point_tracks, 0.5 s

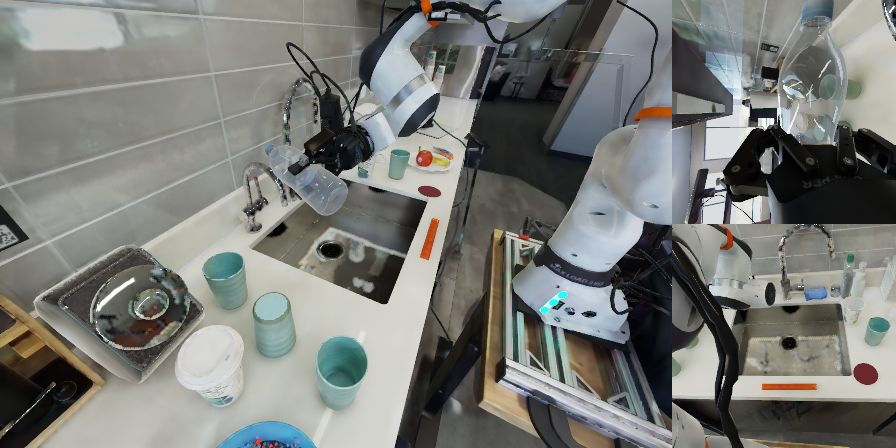R -76 -79 507, -74 56 -36, 6 59 81, 66. Camera 681, 5 -80 -60
0: (342.2, 154.5, 0.550)
1: (292.6, 166.6, 0.472)
2: (300.5, 198.2, 0.541)

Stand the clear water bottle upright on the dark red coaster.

0: (376.6, 125.3, 0.639)
1: (332.6, 133.6, 0.593)
2: (334.9, 151.7, 0.631)
